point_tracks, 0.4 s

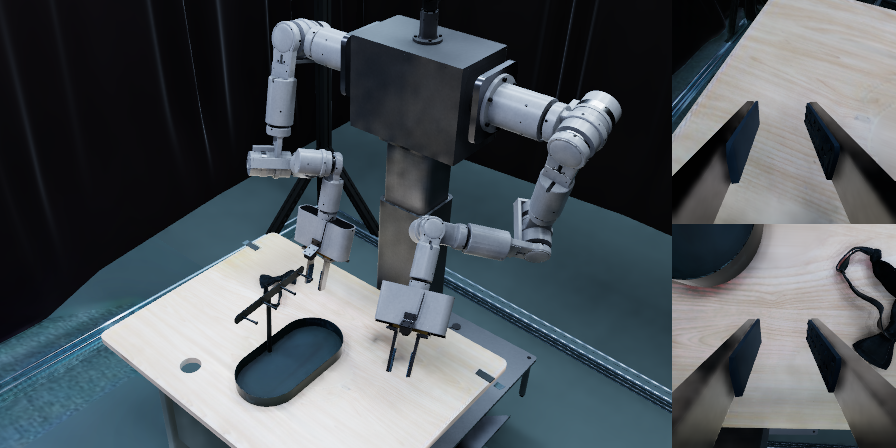R -52 146 1914, -17 91 38, -76 -36 54, 36. L 140 317 1658, -24 97 -10, -93 -20 29, 36. Base. Camera 1276, 0 -83 -56
0: (323.0, 238.8, 1.869)
1: (323.8, 286.2, 1.899)
2: (307.2, 277.3, 1.929)
10: (412.5, 315.0, 1.669)
11: (387.7, 365.3, 1.666)
12: (412.3, 371.9, 1.649)
base: (0.000, 0.000, 0.000)

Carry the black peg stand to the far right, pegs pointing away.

10: (412.4, 315.0, 1.669)
11: (387.7, 365.3, 1.666)
12: (412.2, 371.9, 1.650)
base: (-0.002, -0.019, 0.000)
